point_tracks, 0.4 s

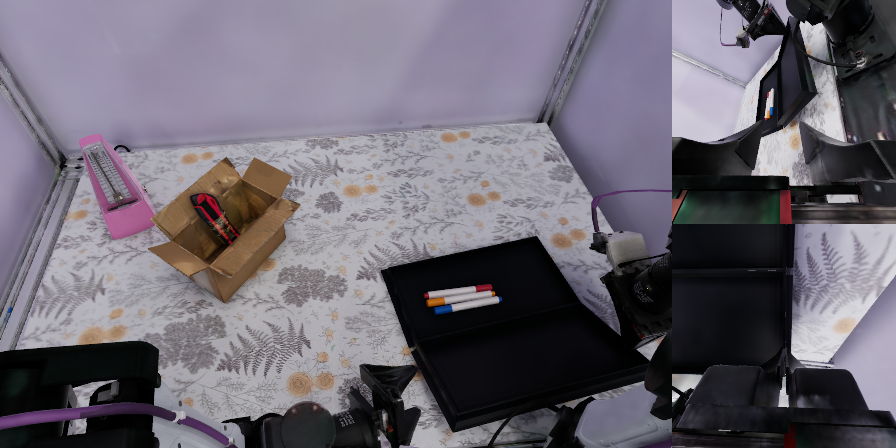R 441 175 692, -2 53 85, 97 -19 14, 3. L 102 230 617, 92 -18 34, 13 98 17, 58. Camera 718, -1 -64 -77
0: (680.0, 310.9, 0.590)
1: (620.8, 341.7, 0.690)
2: (634.3, 338.3, 0.693)
10: (329.2, 423.5, 0.576)
11: (414.6, 420.7, 0.623)
12: (409.0, 368.0, 0.610)

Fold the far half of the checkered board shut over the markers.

0: (673.2, 277.0, 0.590)
1: (629.8, 331.7, 0.671)
2: (642.2, 329.2, 0.673)
10: (349.9, 417.0, 0.583)
11: (432.9, 414.6, 0.630)
12: (427.7, 362.4, 0.617)
